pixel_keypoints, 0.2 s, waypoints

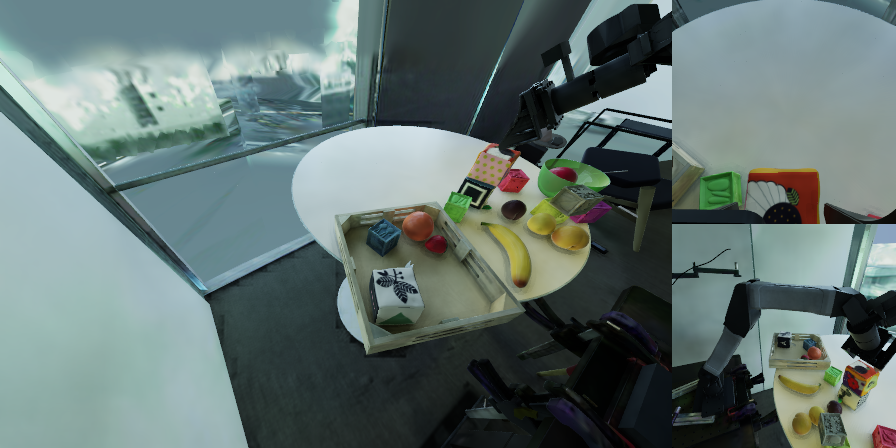R 428 -204 519, -52 11 85, 71 -50 49, 74. Camera 423, 0 -69 -72

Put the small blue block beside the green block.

R747334494667384495679366496
